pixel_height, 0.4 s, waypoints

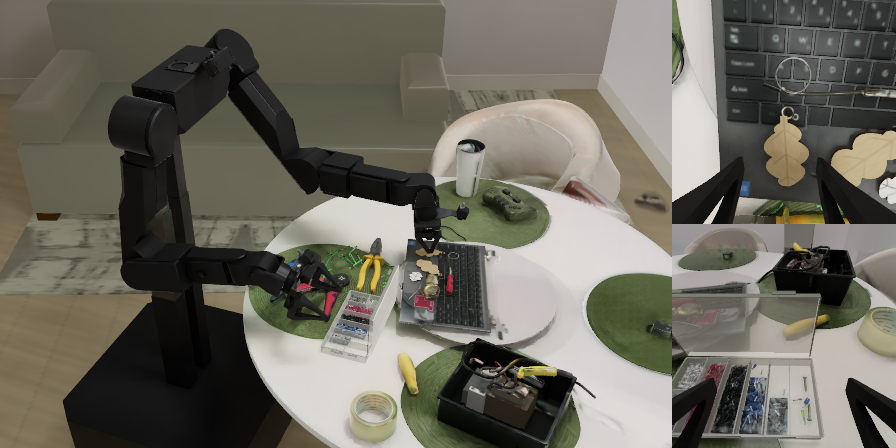R -14 1123 1328, 89 34 -30, -32 1 -95, 99. L 244 1164 1614, 15 99 1, -7 2 -100, 55. Camera 1244, 0 56 83, 100 0 0

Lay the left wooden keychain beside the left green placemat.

L428248064498500501501
